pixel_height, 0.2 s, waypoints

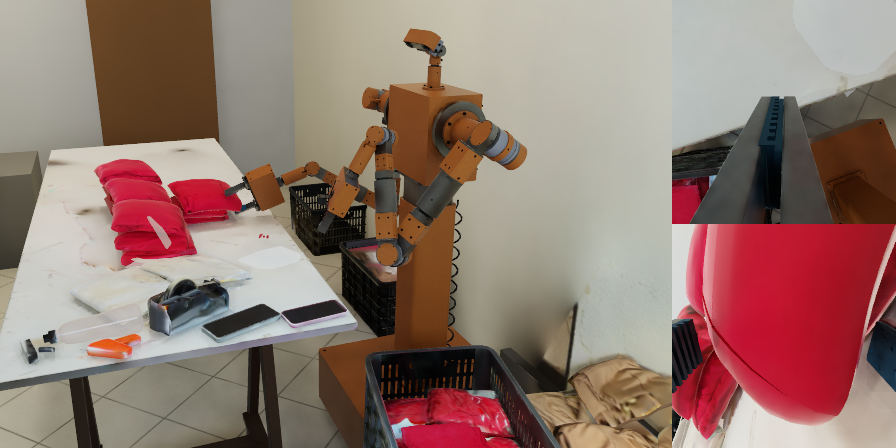R -342 669 2052, -92 34 -21, 19 83 52, 88. L -34 609 1642, -47 88 0, -1 -1 100, 0. Camera 739, 0 34 94, 100 0 0

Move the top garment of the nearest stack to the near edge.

R232201070501500500500 L323227130
